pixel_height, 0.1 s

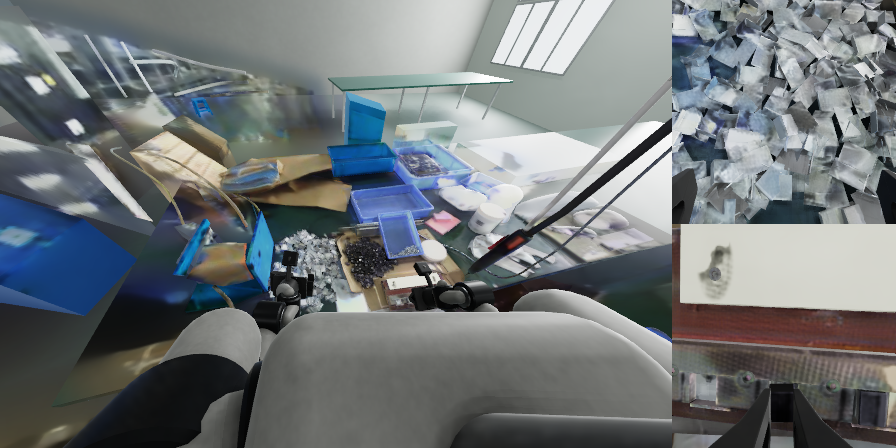R 272 655 273, -23 91 35, 97 17 18, 11. L -132 593 325, 7 65 76, 100 0 -9, 89. Base. Camera 697, 0 72 70, 100 0 0

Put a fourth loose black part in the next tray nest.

R413299041500500500496 L297276104
